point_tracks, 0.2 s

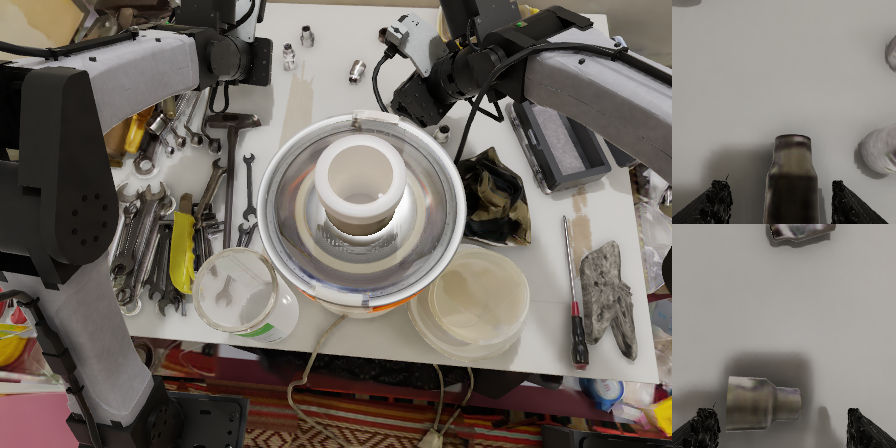R 109 -192 645, -38 -7 92, 65 -73 21, 51. L -132 -265 697, 14 -32 93, 98 15 -10, 41. Camera 600, -4 -33 -94
0: (459.4, 76.1, 0.534)
1: (393.7, 112.3, 0.637)
2: (422.5, 80.7, 0.652)
10: (226.9, 58.6, 0.585)
11: (273.3, 63.6, 0.694)
12: (237.1, 59.3, 0.700)

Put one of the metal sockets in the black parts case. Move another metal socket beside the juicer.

0: (448.8, 88.7, 0.557)
1: (386.6, 121.8, 0.660)
2: (415.6, 91.7, 0.676)
10: (231.1, 65.3, 0.598)
11: (276.8, 66.1, 0.705)
12: (241.4, 61.3, 0.711)
